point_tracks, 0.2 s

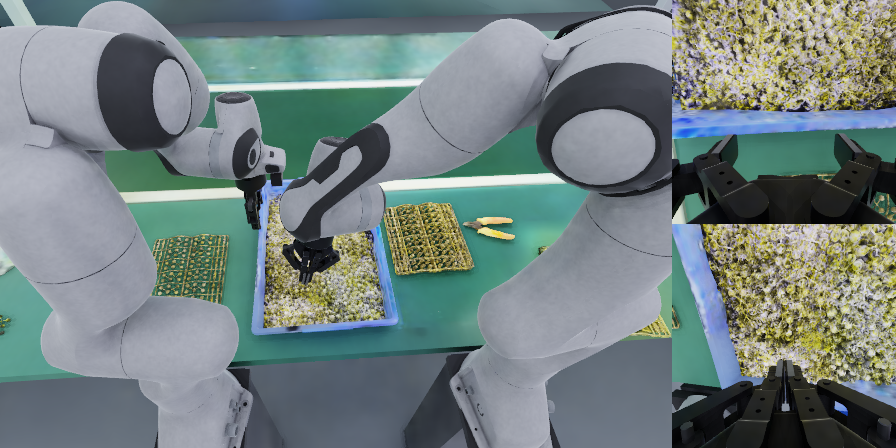R -68 116 867, -22 79 56, 97 14 19, 1. L -203 -26 1005, 0 68 73, 8 73 -68, 85. Camera 858, 0 -63 -77
0: (316.1, 234.0, 0.799)
1: (301.0, 275.4, 0.865)
2: (310.3, 276.4, 0.869)
10: (250.4, 178.5, 0.918)
11: (256.5, 229.0, 0.969)
12: (258.9, 200.2, 1.041)

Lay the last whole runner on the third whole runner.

0: (298.9, 236.2, 0.797)
1: (285.2, 277.5, 0.862)
2: (294.2, 278.6, 0.866)
10: (235.9, 179.7, 0.915)
11: (242.9, 230.3, 0.966)
12: (246.4, 201.4, 1.038)
